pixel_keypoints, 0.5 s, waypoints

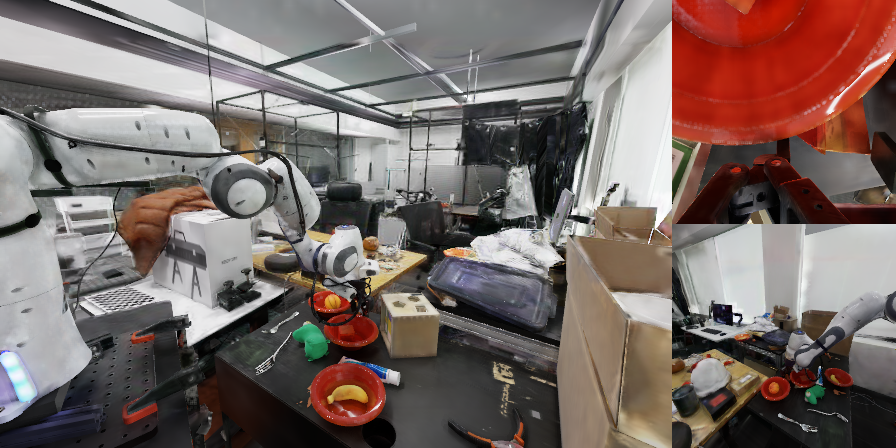R 87 324 978, 15 93 35, -64 -18 75, 57. Camera 558, 0 -98 -20

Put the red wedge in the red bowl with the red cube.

R521593504533643502516626510
